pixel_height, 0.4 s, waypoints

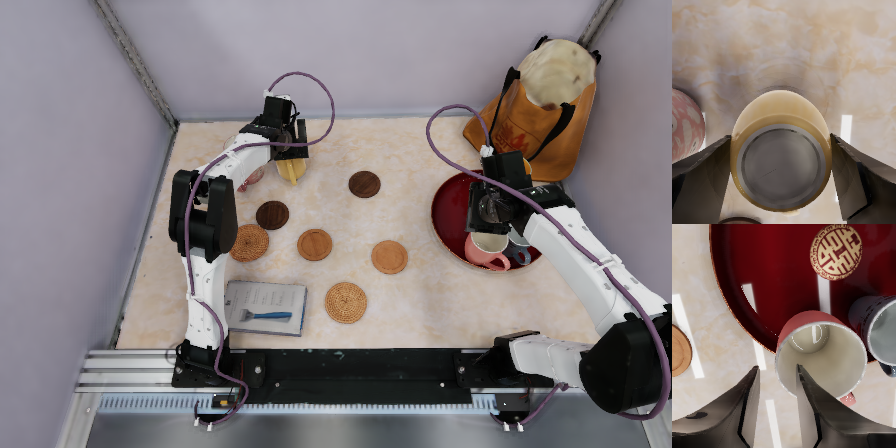R 285 716 390, 6 86 51, 99 1 -13, 29. L -163 779 663, 0 73 68, 100 -4 4, 76. Camera 855, -3 87 49, 100 4 0

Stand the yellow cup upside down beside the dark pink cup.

R477224140499500500501 L286157064494499503460
